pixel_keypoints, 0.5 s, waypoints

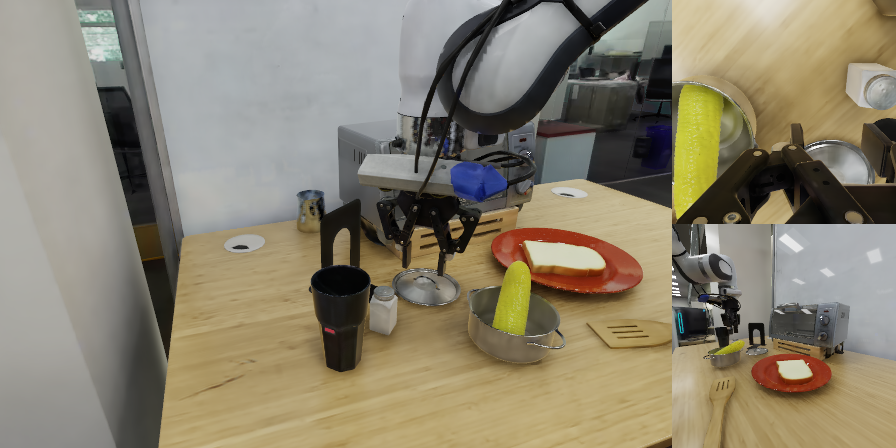R 127 58 579, 4 91 42, -89 -16 43, 48. Camera 407, -3 -91 -41

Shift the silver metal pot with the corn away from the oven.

R673449450685578456636566447
